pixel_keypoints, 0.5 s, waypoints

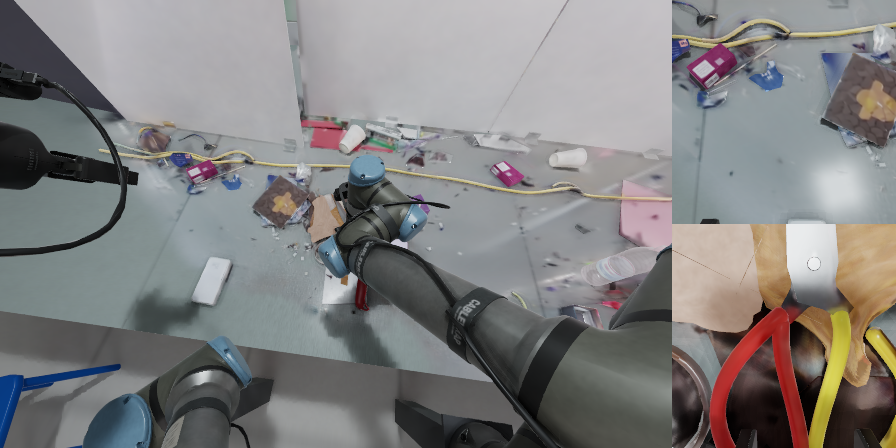R 65 45 788, 1 49 87, 92 -34 18, 50. L -374 -81 417, 5 -2 100, 99 14 -5, 88. Camera 764, 0 -49 -87

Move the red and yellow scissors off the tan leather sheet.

R522500539511532535529523532
